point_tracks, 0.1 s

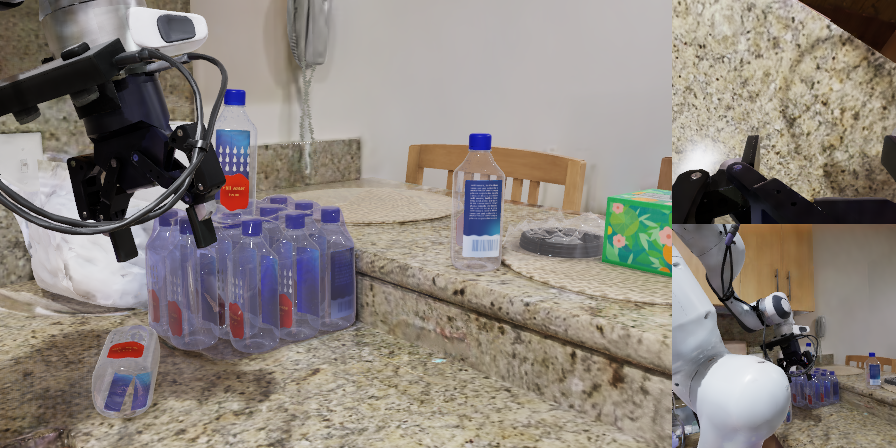R -152 26 633, 26 96 14, -88 17 45, 87. Camera 370, 0 -98 -21
0: (127.6, 123.0, 0.616)
1: (214.8, 243.8, 0.609)
2: (123.2, 261.5, 0.657)

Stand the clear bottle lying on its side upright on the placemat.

0: (133.3, 142.2, 0.720)
1: (198.0, 252.8, 0.722)
2: (102.3, 261.8, 0.741)
